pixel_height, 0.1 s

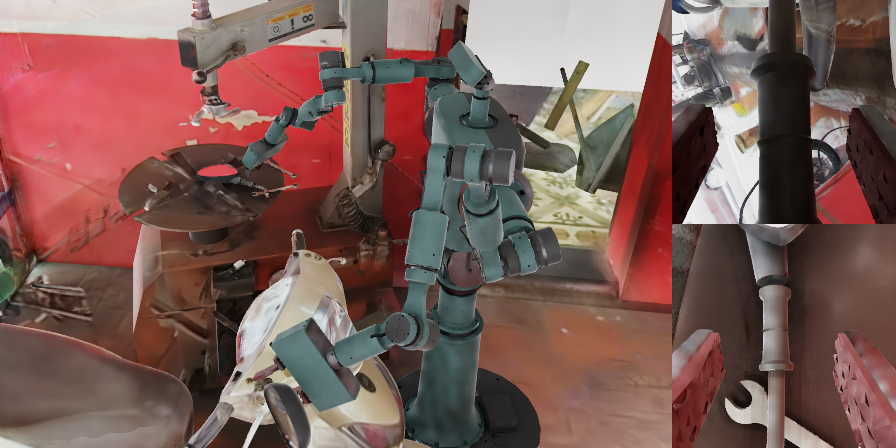R -269 1248 2145, -43 85 31, 57 0 82, 36. L -117 988 940, -79 60 13, 55 79 -28, 43. Camera 1334, 0 56 83, 100 0 0

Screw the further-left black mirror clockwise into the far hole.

R253169085500500500499 L269386345500500500499
